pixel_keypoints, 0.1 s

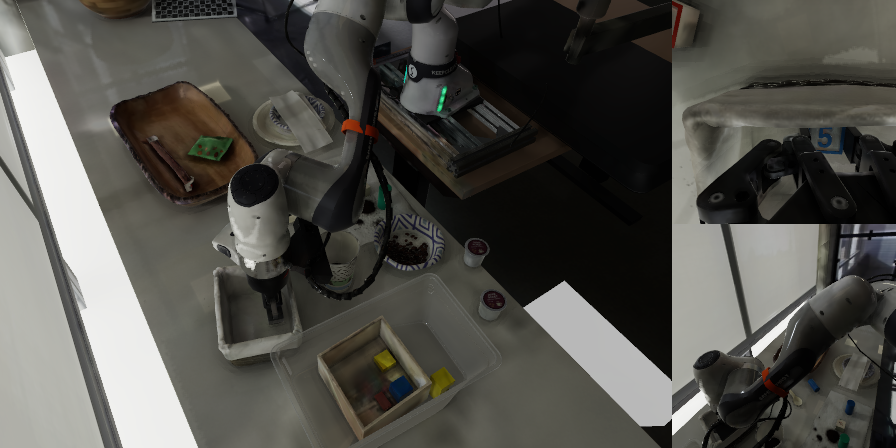R -120 167 963, -2 65 76, 23 74 -63, 31. Camera 871, 0 -65 -76

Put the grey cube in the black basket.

R433578502439624492440638512
